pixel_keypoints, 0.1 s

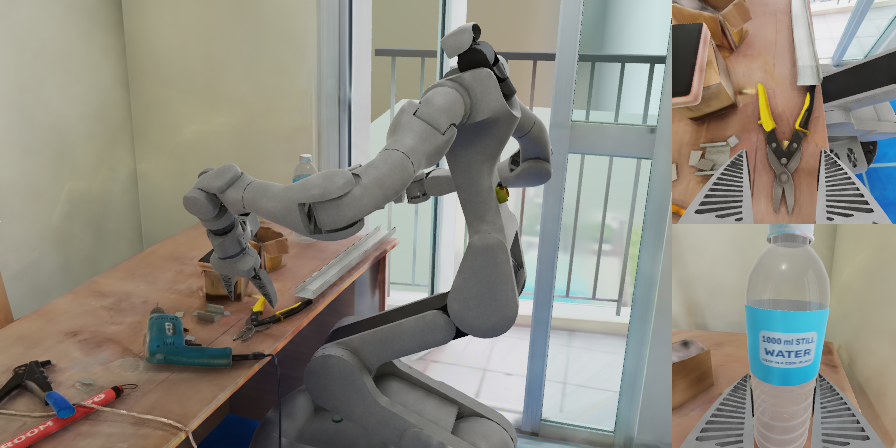R -90 -42 2327, -93 19 31, 23 -33 91, 80. L -186 166 1790, 19 68 71, 92 14 -38, 92. Base. Camera 845, 0 -94 -34

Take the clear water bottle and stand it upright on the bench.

R508466500463490492476468507 L404561503442619502397604503 B500500500
